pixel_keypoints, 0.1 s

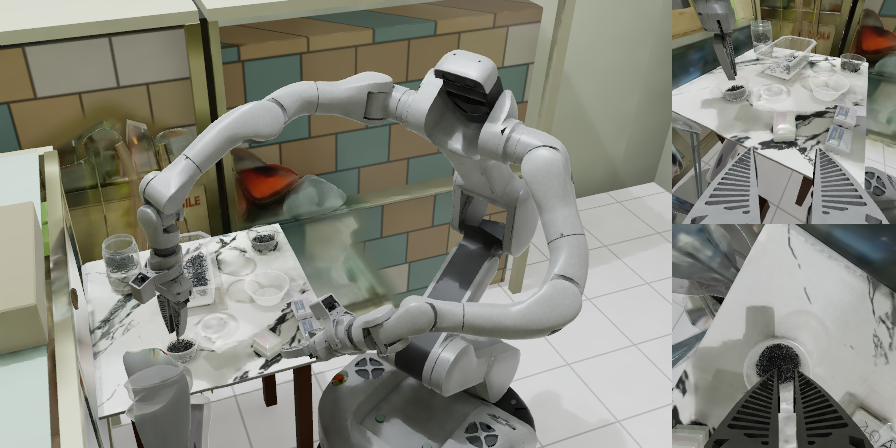R -393 260 1757, -2 84 55, -79 -35 51, 19. L -87 280 1674, -55 22 80, 70 -40 59, 79. Base. Camera 1276, 0 -83 -56

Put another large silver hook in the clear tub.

R335601501346665499334653501 L491671500479662501447696499 B500500500
